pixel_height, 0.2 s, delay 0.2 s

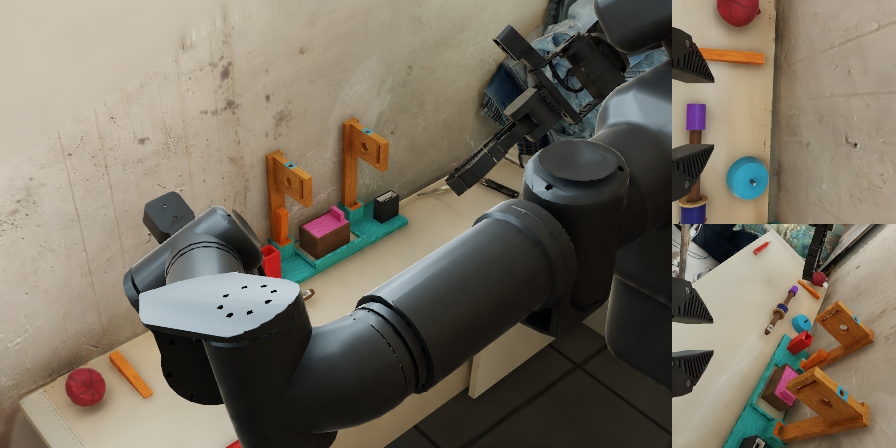R 182 732 1047, -72 64 -28, 5 45 89, 25. L -199 816 831, -32 87 37, 75 -1 67, 58. Camera 904, 0 61 79, 100 0 0

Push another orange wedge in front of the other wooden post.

R458183172500500500501 L153335092490500492501
